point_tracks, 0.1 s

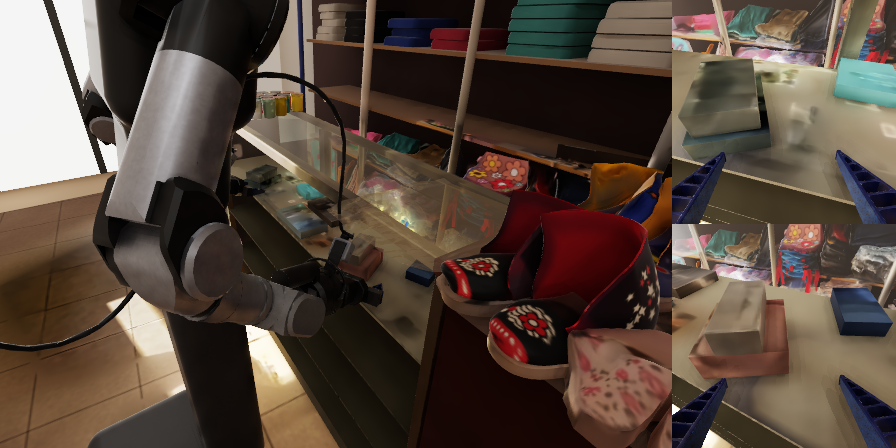R 55 126 850, 48 -11 87, 86 25 -44, 102. L -294 -133 1310, 65 -5 76, 73 33 -60, 102. Camera 553, 0 -87 -49
0: (334.6, 292.4, 0.745)
1: (336.7, 270.0, 0.877)
2: (383.6, 286.8, 0.823)
10: (224.5, 185.8, 1.219)
11: (264.4, 191.5, 1.273)
12: (244.2, 182.4, 1.347)

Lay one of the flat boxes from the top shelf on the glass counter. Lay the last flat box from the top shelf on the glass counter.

0: (339.9, 294.5, 0.739)
1: (341.9, 271.7, 0.871)
2: (389.5, 289.3, 0.815)
10: (225.8, 186.5, 1.215)
11: (266.1, 193.0, 1.262)
12: (247.3, 182.9, 1.341)
